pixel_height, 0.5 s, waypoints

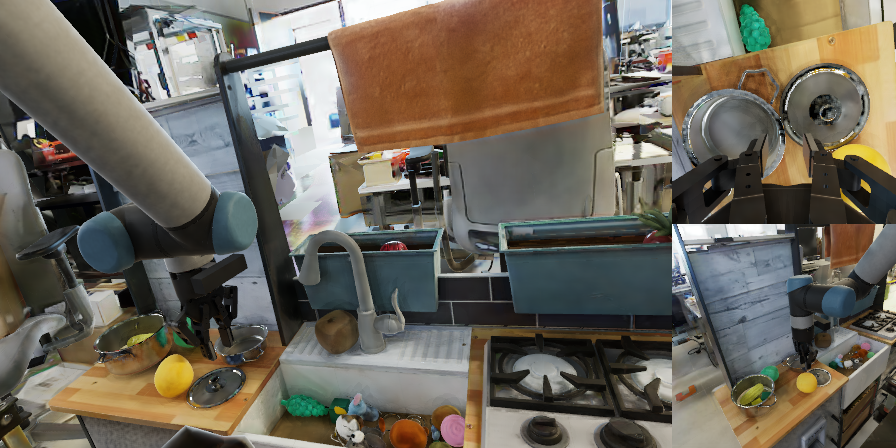R -284 375 624, 0 100 0, -53 0 -85, 32. Camera 428, -6 30 95, 98 19 0

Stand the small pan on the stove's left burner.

R223350036501500500500
